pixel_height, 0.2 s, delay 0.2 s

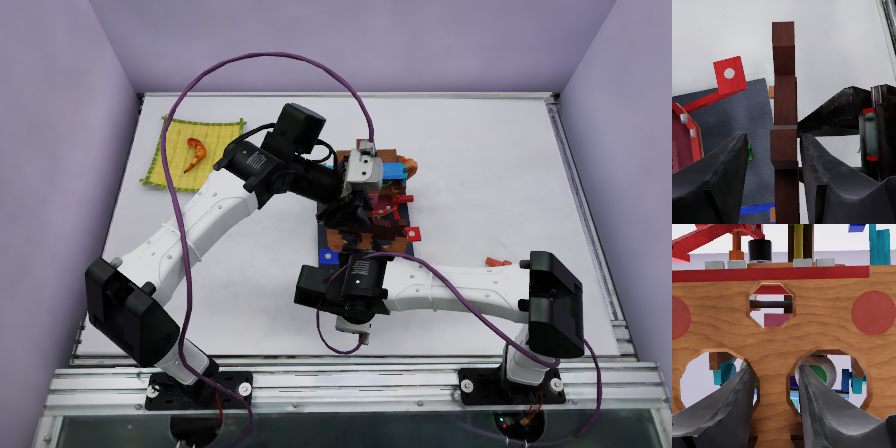R 65 777 390, 12 70 70, -99 3 14, 23. L 60 682 401, 88 46 -10, -14 4 -99, 30. Camera 954, 1 87 49, 100 -1 0

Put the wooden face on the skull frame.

R366245178500500500477 L366220260497500502499
